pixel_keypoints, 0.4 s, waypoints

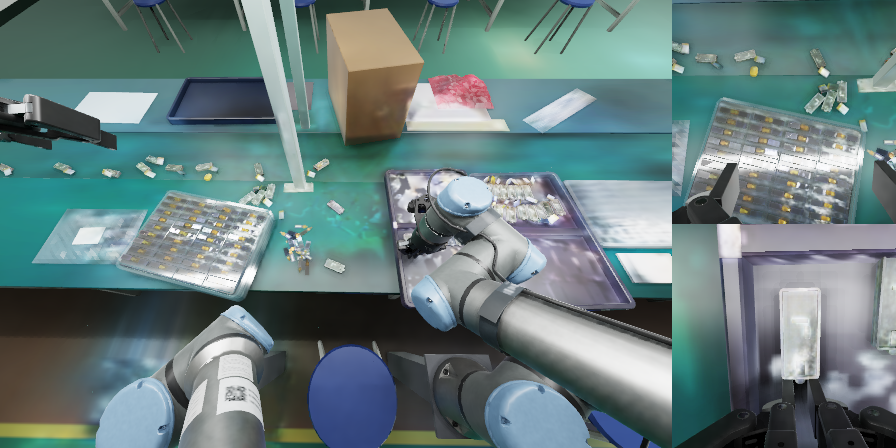R 229 90 653, 0 45 89, 100 -2 1, 11. L -371 -119 321, -2 -3 100, 100 0 2, 88. Camera 640, 0 -45 -89

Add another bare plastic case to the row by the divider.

R589511515569536513581536513 L120313500289380500211379500
